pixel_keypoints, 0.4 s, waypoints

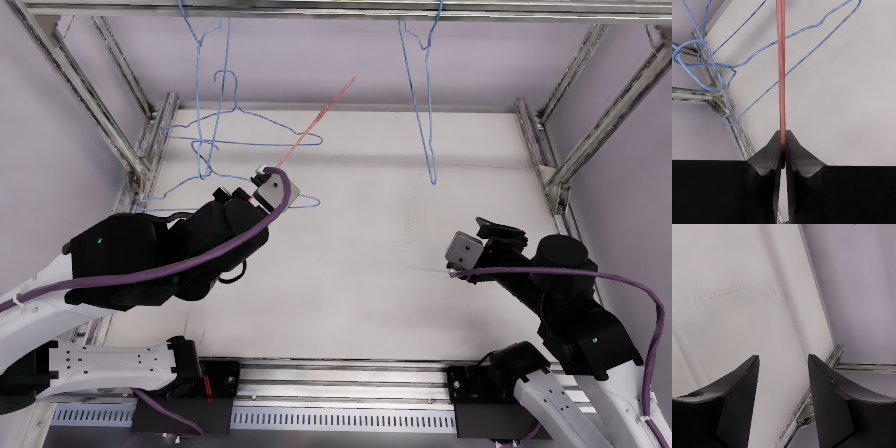R 244 15 701, -48 -52 70, 35 -85 -39, 43. L -158 -6 604, 14 -45 88, 70 67 23, 3. Camera 853, 0 -49 -87

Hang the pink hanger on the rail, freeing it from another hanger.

R674567471615519477643478487 L371555454406483452393477456
